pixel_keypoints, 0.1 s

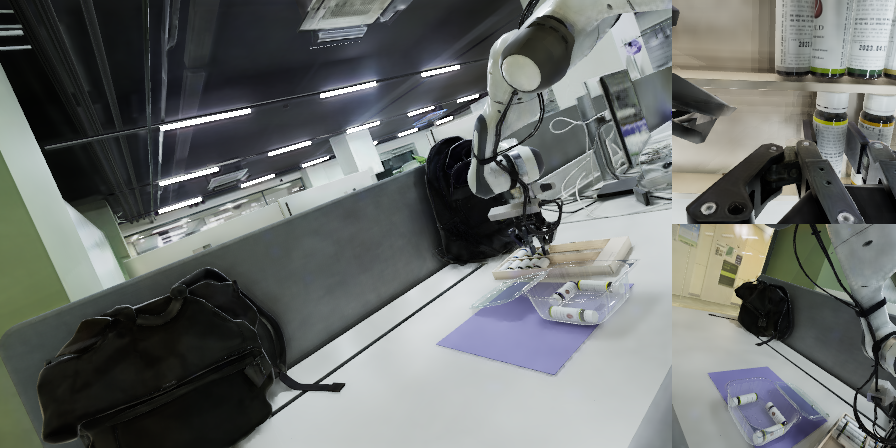R 602 87 978, 35 93 5, -57 17 81, 23. Camera 377, -38 -93 -5

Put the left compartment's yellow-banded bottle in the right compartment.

R688489507705545516698546498
